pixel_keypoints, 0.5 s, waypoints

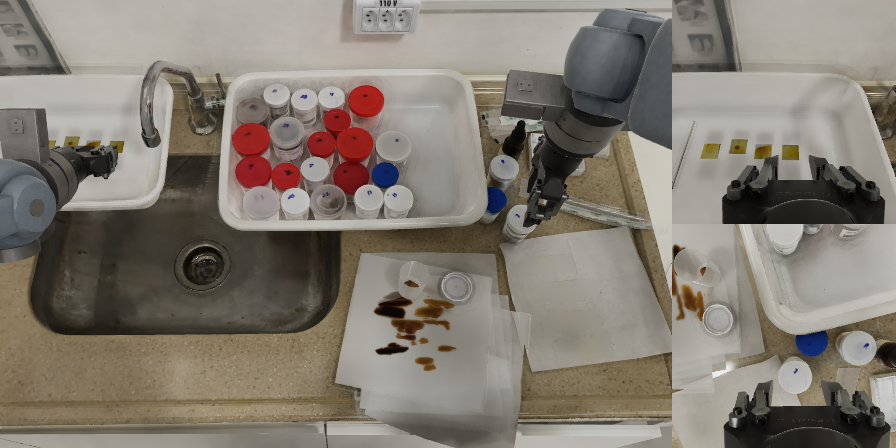R 267 -24 842, 0 44 90, 23 -87 43, 52. L -351 -113 923, 0 -31 95, 100 0 0, 34. Camera 836, 0 -43 -90

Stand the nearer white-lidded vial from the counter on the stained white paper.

R712424534683524530688454531 L216423400280402412242395415
